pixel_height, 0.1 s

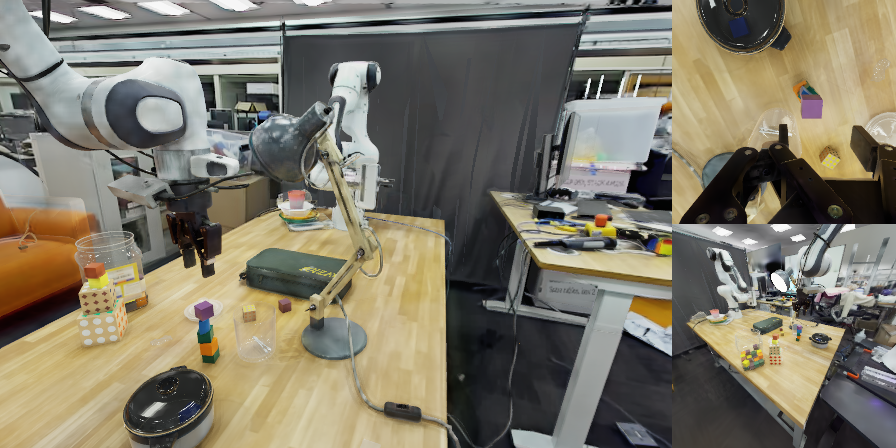R -249 267 564, 2 100 0, -78 2 62, 58. Camera 480, 1 30 95, 100 -2 0

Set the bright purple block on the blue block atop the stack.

R198268212500498502499
